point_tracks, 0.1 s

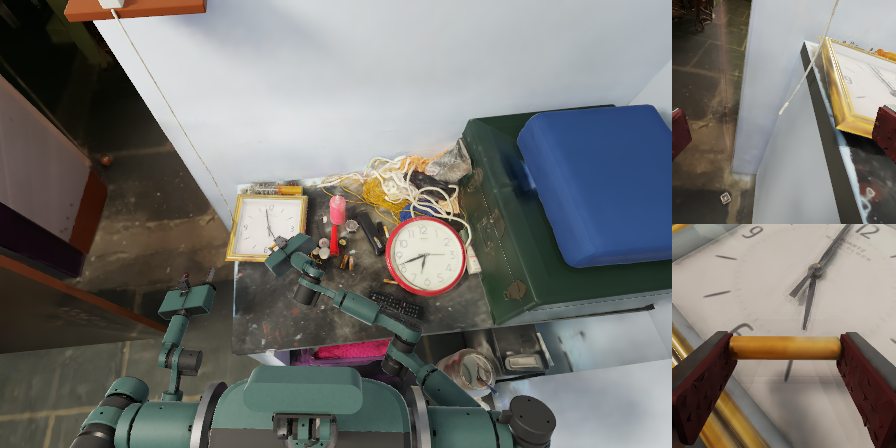R -196 72 1215, -50 -20 84, 74 -60 29, 46. L -439 160 1153, 4 -70 71, 95 -19 -25, 86. Camera 1179, -1 -45 -89
0: (291.8, 255.2, 1.113)
1: (269.9, 251.5, 1.205)
2: (285.4, 239.3, 1.224)
10: (185.9, 306.3, 1.068)
11: (213.1, 271.3, 1.140)
12: (184.7, 276.5, 1.166)

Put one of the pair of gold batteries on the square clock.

0: (291.8, 255.2, 1.113)
1: (274.4, 248.0, 1.210)
2: (281.0, 242.8, 1.219)
10: (186.0, 306.3, 1.068)
11: (213.2, 271.3, 1.140)
12: (184.8, 276.5, 1.166)
